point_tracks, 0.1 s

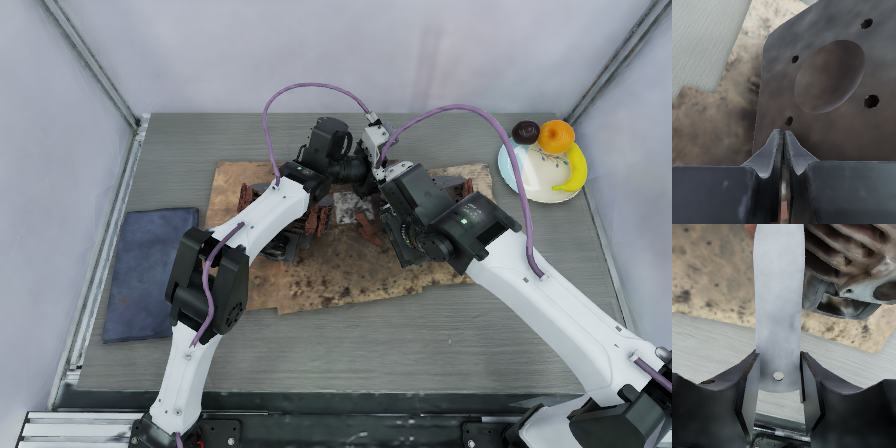R 135 39 706, -7 -3 100, 91 -42 5, 32. L 114 -89 848, 90 -6 44, 33 74 -59, 0. Camera 842, -1 -44 -90
0: (432.7, 253.4, 0.586)
1: (398.7, 252.2, 0.705)
2: (425.1, 240.0, 0.707)
10: (339.2, 182.9, 0.795)
11: (391.4, 185.4, 0.842)
12: (387.5, 179.1, 0.854)

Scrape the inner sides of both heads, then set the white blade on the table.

0: (435.6, 258.2, 0.589)
1: (412.2, 254.3, 0.709)
2: (422.3, 249.6, 0.709)
10: (339.7, 187.2, 0.802)
11: (390.9, 192.0, 0.850)
12: (387.1, 185.8, 0.862)
